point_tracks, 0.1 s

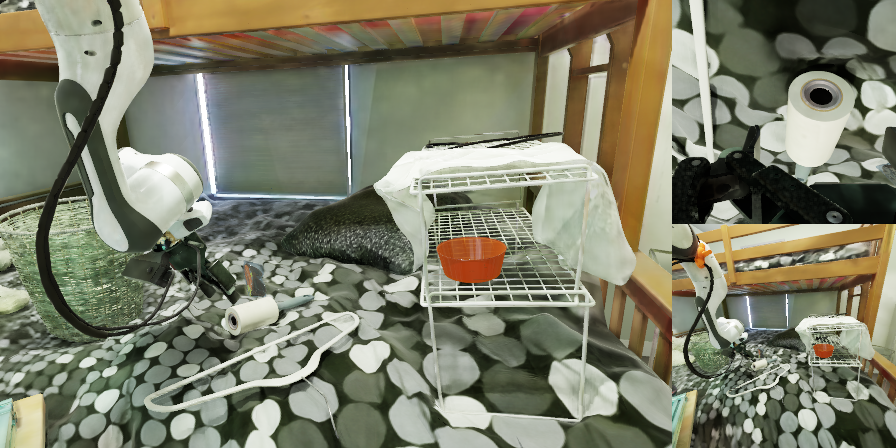R -230 153 870, 44 76 47, -73 0 69, 88. Camera 492, -5 -96 -29
0: (189.6, 256.0, 0.814)
1: (239.7, 301.8, 0.833)
2: (211.1, 295.2, 0.908)

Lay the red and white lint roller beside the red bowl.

0: (193.8, 262.1, 0.828)
1: (243.2, 306.8, 0.847)
2: (215.2, 299.8, 0.922)
